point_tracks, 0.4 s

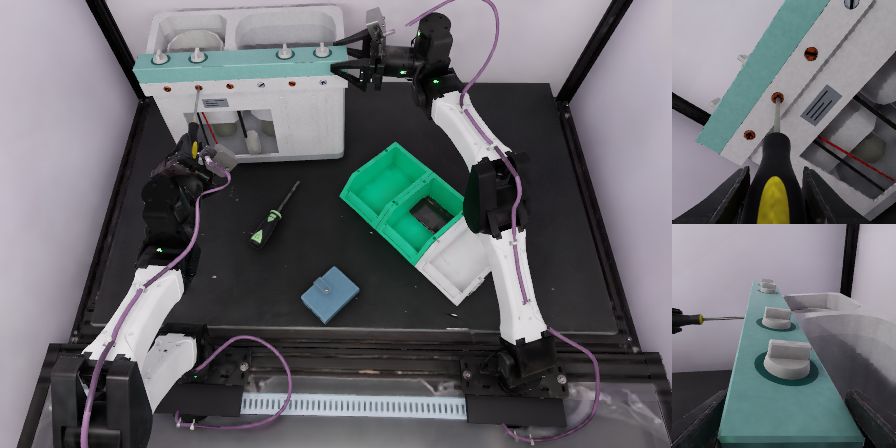R 5 -326 906, -100 -8 2, 8 -87 48, 57. L -265 -145 851, -4 -87 49, 58 38 72, 27. Camera 955, -1 -47 -88
0: (399.8, 61.8, 0.903)
1: (336.9, 71.4, 0.887)
2: (340.0, 43.8, 0.925)
10: (183.8, 200.2, 0.792)
11: (201.8, 151.3, 0.868)
12: (181.4, 138.4, 0.835)

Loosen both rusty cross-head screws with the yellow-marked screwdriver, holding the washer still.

0: (399.8, 61.8, 0.903)
1: (337.0, 70.2, 0.889)
2: (339.9, 44.8, 0.923)
10: (183.3, 200.7, 0.795)
11: (199.6, 150.3, 0.867)
12: (183.4, 140.6, 0.841)
